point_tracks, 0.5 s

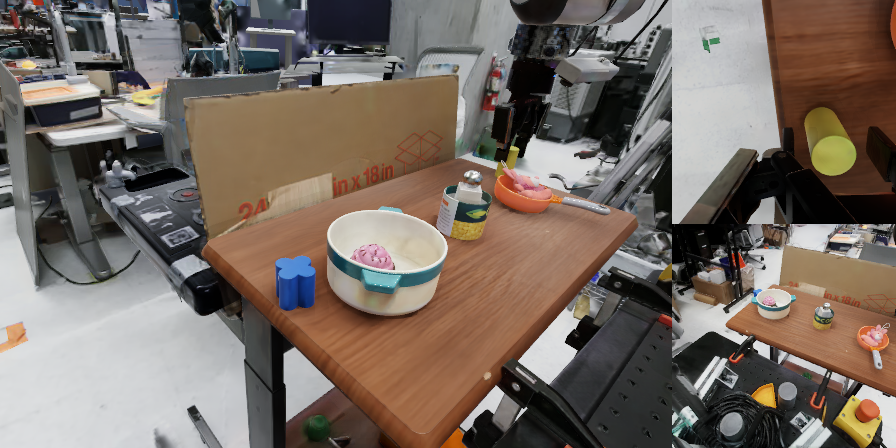R 330 -131 735, -6 88 48, -79 25 -55, 57. Camera 264, 6 -88 -48
0: (528.9, 88.6, 0.677)
1: (520.7, 151.7, 0.756)
2: (498.6, 157.7, 0.713)

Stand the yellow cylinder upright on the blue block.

0: (528.8, 87.9, 0.678)
1: (515.2, 152.5, 0.746)
2: (504.8, 155.4, 0.725)
